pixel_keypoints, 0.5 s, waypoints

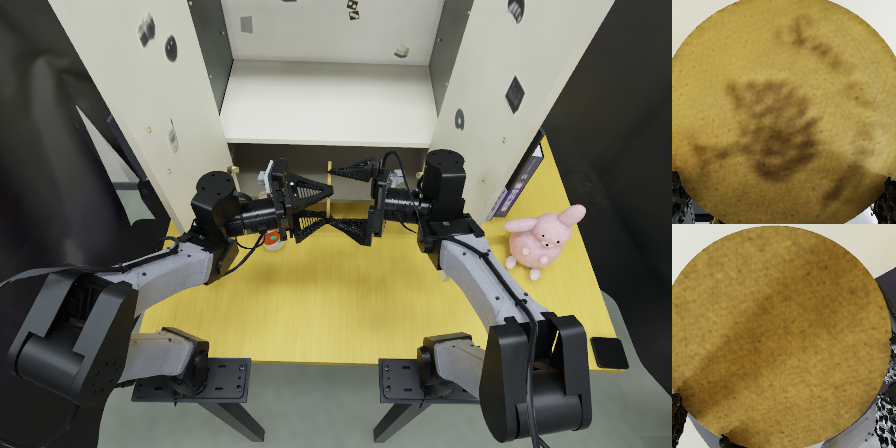R -1 -46 717, -97 -13 19, -3 89 46, 93. L -18 -34 728, 97 -17 15, 5 -48 -87, 90. Camera 1033, 2 -54 -84

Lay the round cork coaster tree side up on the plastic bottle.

R578478487509415487507510490 L422489500490447503489492497
